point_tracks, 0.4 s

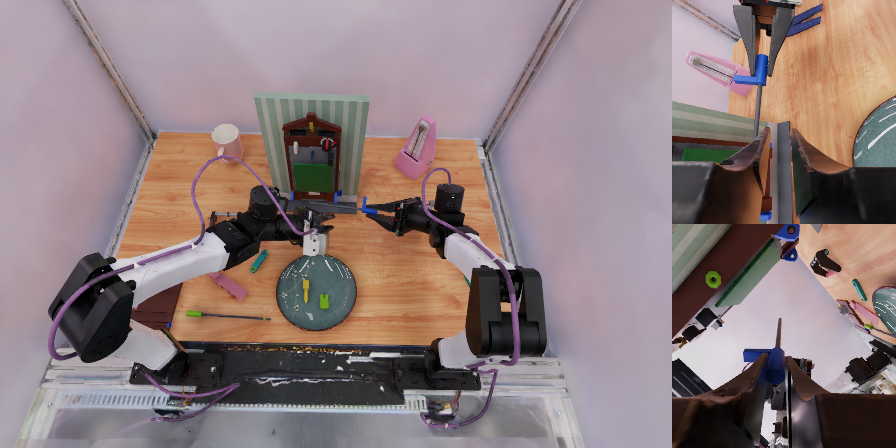R 90 -33 871, -80 -26 54, -11 95 29, 14. L -13 -3 827, 92 -2 39, -6 98 20, 20. Camera 917, 2 -50 -86
0: (417.8, 223.2, 0.805)
1: (373.6, 203.9, 0.866)
2: (371.7, 217.4, 0.876)
10: (279.8, 223.8, 0.780)
11: (329.9, 231.1, 0.831)
12: (330.9, 214.4, 0.823)

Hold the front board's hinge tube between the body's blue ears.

0: (432.7, 211.3, 0.853)
1: (389.1, 190.6, 0.896)
2: (387.6, 197.5, 0.907)
10: (259.2, 226.3, 0.757)
11: (311.7, 233.9, 0.809)
12: (312.4, 216.6, 0.803)
